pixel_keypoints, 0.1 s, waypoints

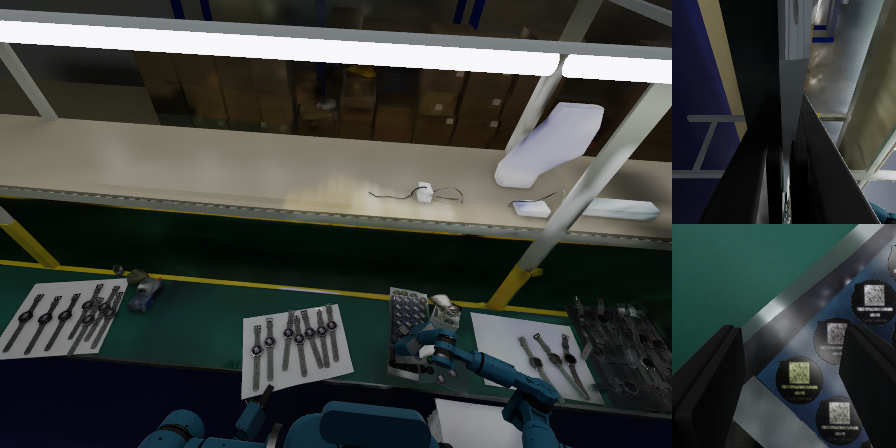R 249 456 1245, -33 37 87, 77 -43 48, 40. L -243 609 1172, 43 -63 64, 3 -70 -71, 3. Camera 1272, 3 -70 -71

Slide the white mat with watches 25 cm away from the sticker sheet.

R607687484584694488592683483 L406793504426743506427745499
